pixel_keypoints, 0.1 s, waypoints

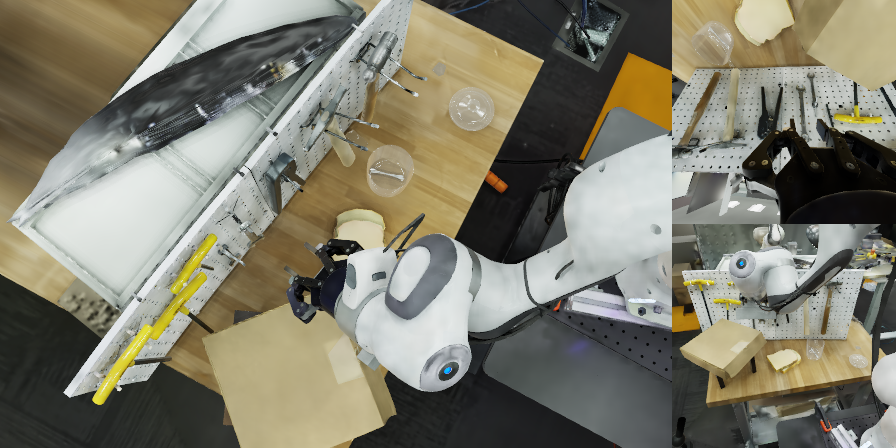R -52 57 1090, -52 -31 79, -64 76 -12, 42. Camera 1410, 0 -16 -99

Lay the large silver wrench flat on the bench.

R496610500468537498441586497
